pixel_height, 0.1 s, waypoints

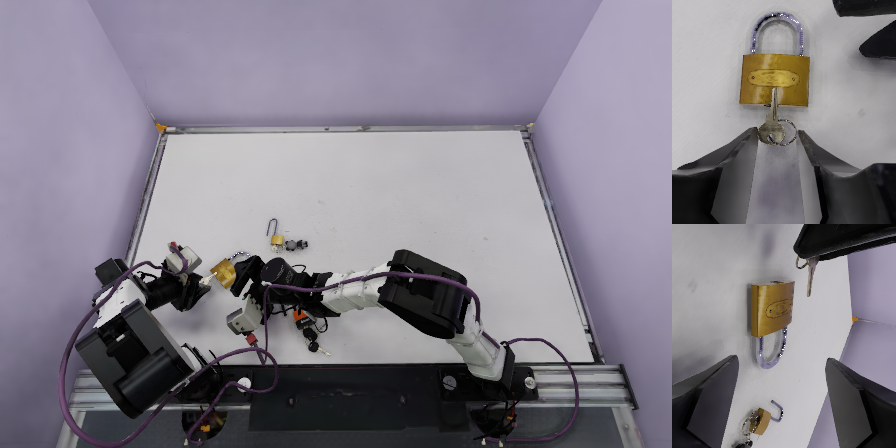R -227 886 385, -85 48 22, -40 -85 34, 69. L -329 891 376, 57 53 63, 73 3 -69, 29. Camera 953, -1 86 51, 100 2 0

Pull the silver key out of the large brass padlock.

R258286087482526513501 L218281056497492498471
